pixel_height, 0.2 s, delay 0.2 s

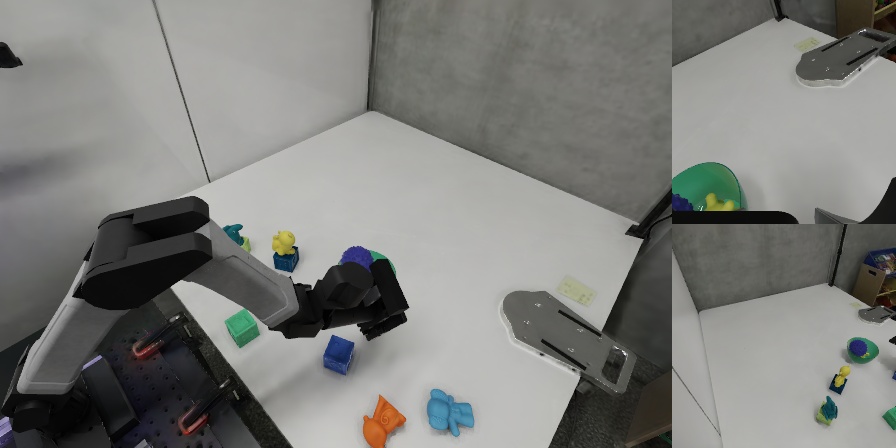R 111 611 386, 79 44 42, 32 28 -90, 58. Camera 741, 1 69 73, 100 -1 0

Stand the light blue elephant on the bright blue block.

R408346094481524506501
